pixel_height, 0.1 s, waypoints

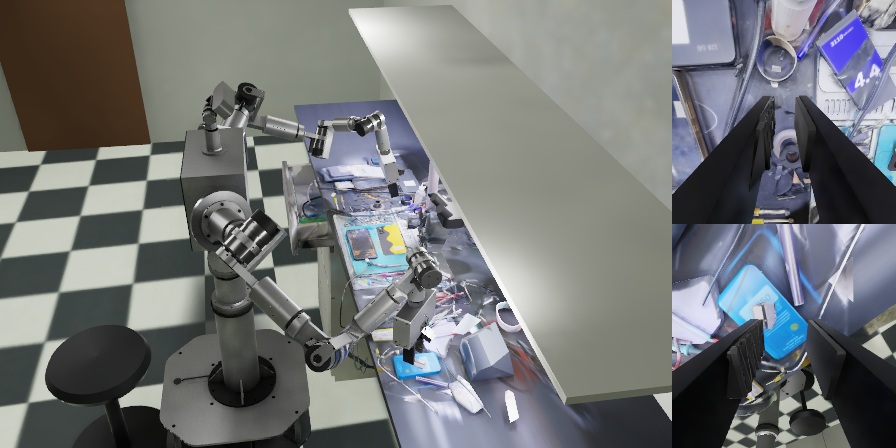R 194 1153 1114, 3 100 -2, -54 0 -84, 37. L 206 1167 1912, 22 97 3, 14 0 -99, 17. Camera 1218, 0 56 83, 100 0 0

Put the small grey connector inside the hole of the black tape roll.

done
